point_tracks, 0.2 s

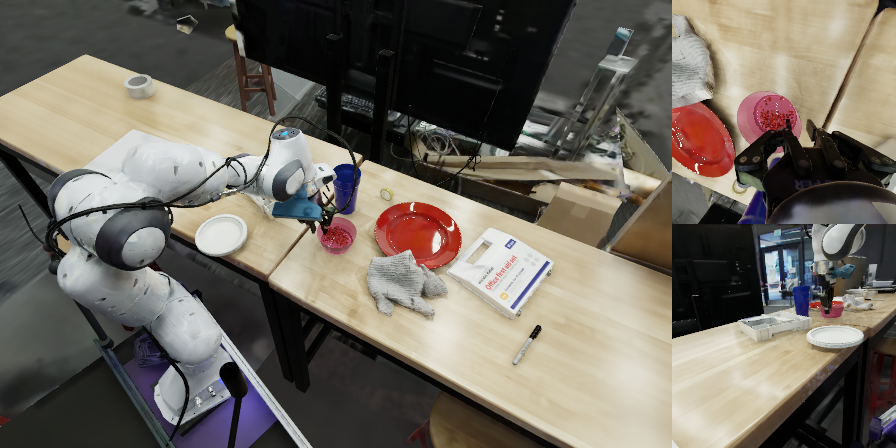R -49 16 1188, 21 68 70, -93 -9 36, 33. Camera 959, 0 -65 -76
0: (309.0, 200.1, 1.104)
1: (327.7, 230.4, 1.179)
2: (311.2, 228.7, 1.198)

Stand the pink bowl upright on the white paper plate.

0: (309.0, 200.1, 1.105)
1: (327.2, 230.3, 1.179)
2: (311.6, 228.7, 1.198)
